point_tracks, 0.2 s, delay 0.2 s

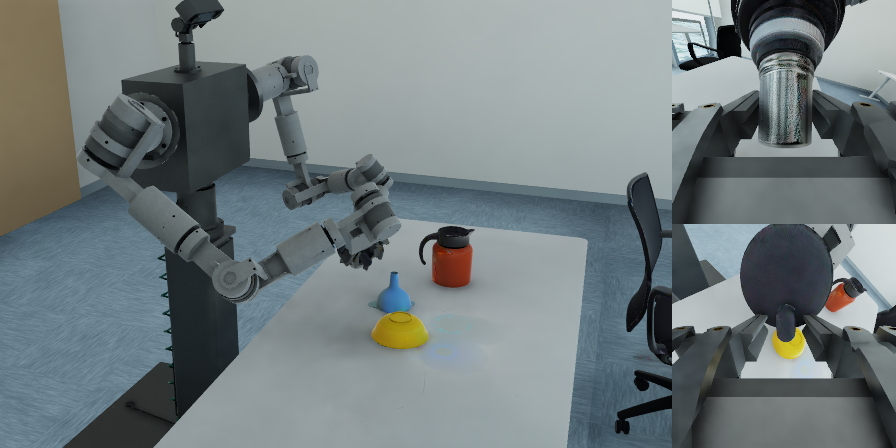R 68 78 1857, 3 39 92, 87 -46 17, 41. L 48 92 1952, -25 59 -77, -96 -27 11, 47. Camera 976, 0 -94 -34
0: (364.6, 237.6, 1.747)
1: (353.3, 262.6, 1.852)
2: (375.5, 250.6, 1.862)
10: (365.8, 232.1, 2.044)
11: (342.3, 257.1, 1.956)
12: (367.9, 264.4, 1.948)

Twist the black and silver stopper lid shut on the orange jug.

0: (364.9, 238.1, 1.747)
1: (361.2, 258.8, 1.856)
2: (368.4, 254.9, 1.860)
10: (364.7, 232.4, 2.044)
11: (349.6, 259.8, 1.953)
12: (357.9, 262.2, 1.951)
